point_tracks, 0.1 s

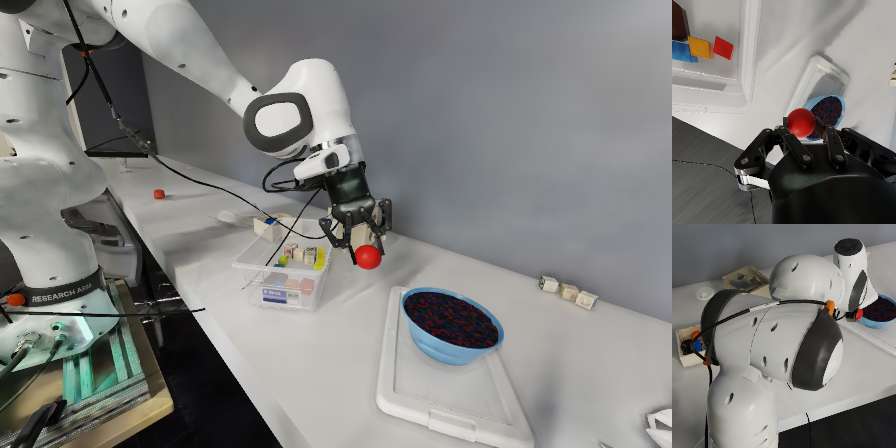R 60 59 496, 29 93 20, 95 -31 5, 51. Camera 370, 5 -95 -32
0: (349.3, 195.1, 0.472)
1: (349.4, 260.3, 0.494)
2: (384.2, 248.6, 0.498)

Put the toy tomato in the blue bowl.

0: (372.2, 193.2, 0.455)
1: (380.4, 257.6, 0.478)
2: (396.3, 252.4, 0.480)
